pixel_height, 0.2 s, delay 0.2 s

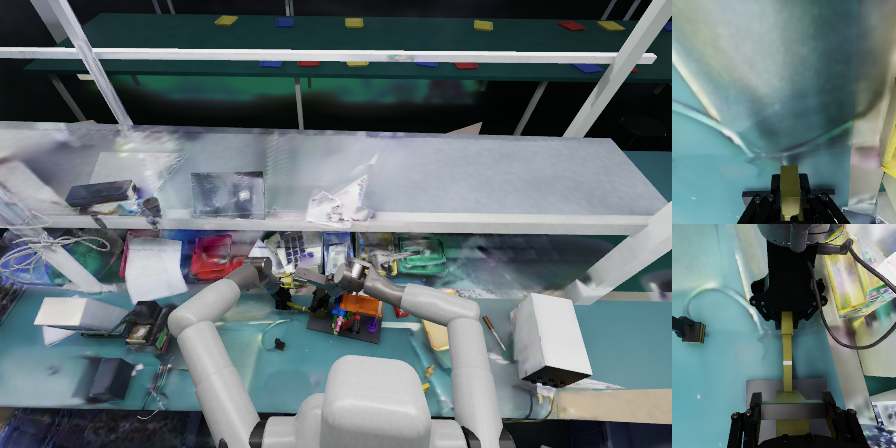R -74 1064 509, -49 87 10, 20 0 98, 56. L -174 1151 531, 32 95 -7, 21 0 98, 16. Camera 1192, 1 77 63, 100 -1 0

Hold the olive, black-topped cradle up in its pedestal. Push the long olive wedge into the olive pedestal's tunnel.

R313300134500500501459 L291306042500500500484
